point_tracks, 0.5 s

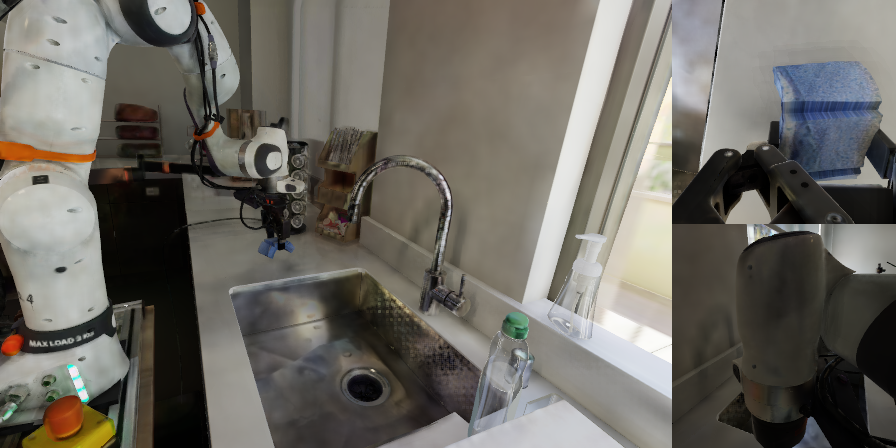R -185 62 1018, -2 95 32, -62 -26 74, 64. Camera 455, 6 -95 -31
0: (274.6, 206.7, 0.980)
1: (282.9, 248.5, 0.987)
2: (269.8, 240.1, 1.049)

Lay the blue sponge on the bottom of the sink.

0: (274.4, 206.9, 0.979)
1: (281.5, 249.0, 0.985)
2: (267.9, 240.5, 1.046)
